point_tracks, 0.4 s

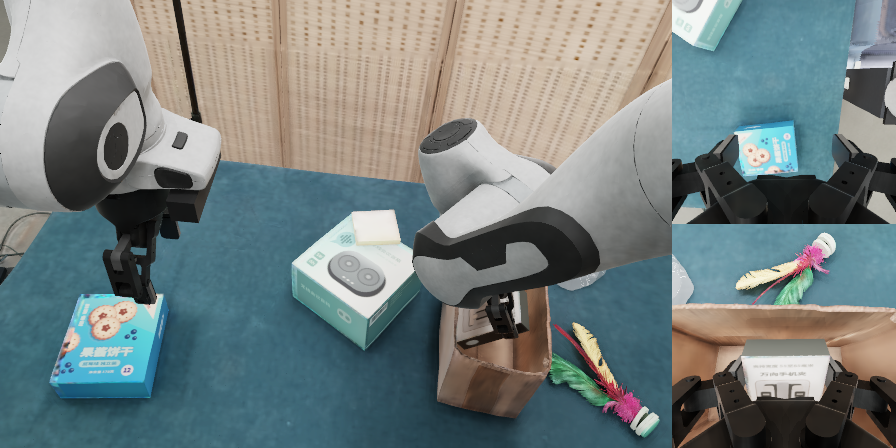R 256 128 811, 40 70 60, -19 70 -69, 66. L -200 45 620, -3 66 75, -9 74 -66, 85. Camera 803, 3 -69 -73
0: (490.1, 257.1, 0.739)
1: (508.2, 287.8, 0.841)
2: (509.5, 335.0, 0.781)
10: (133.0, 188.7, 0.530)
11: (144.1, 303.0, 0.585)
12: (172.1, 229.2, 0.655)

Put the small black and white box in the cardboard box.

0: (502.6, 272.5, 0.764)
1: (507.1, 310.9, 0.859)
2: (507.5, 335.8, 0.828)
